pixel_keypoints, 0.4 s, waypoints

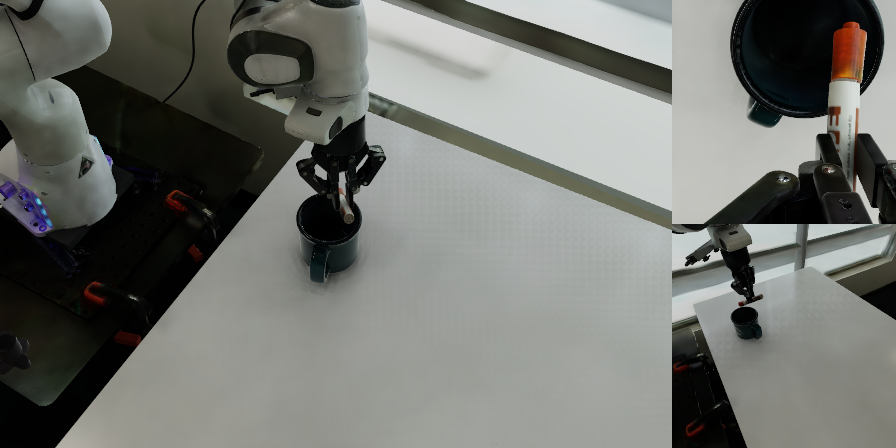R 10 -36 1316, 4 70 71, 97 -21 15, 16. Camera 1214, 0 -59 -81

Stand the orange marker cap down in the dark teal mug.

R494376500491470499504467497
